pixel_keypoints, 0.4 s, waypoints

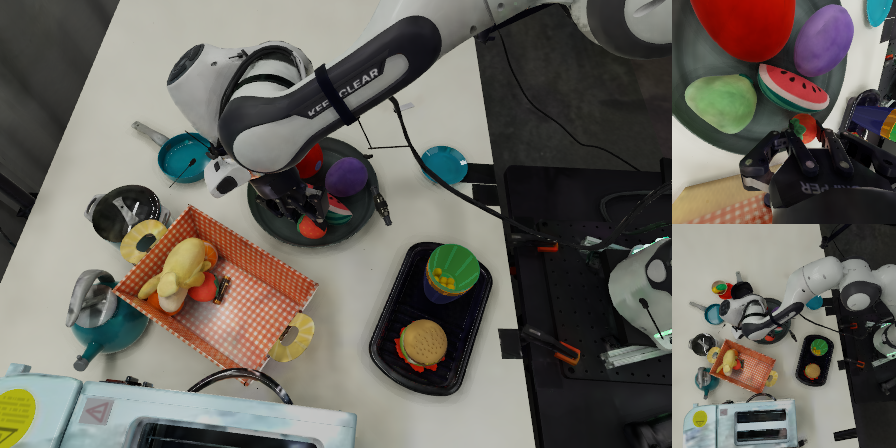R -42 -1 771, 42 58 70, 84 3 -54, 39. Camera 731, 0 -46 -89

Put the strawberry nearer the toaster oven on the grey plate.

R441438516470499506478499534
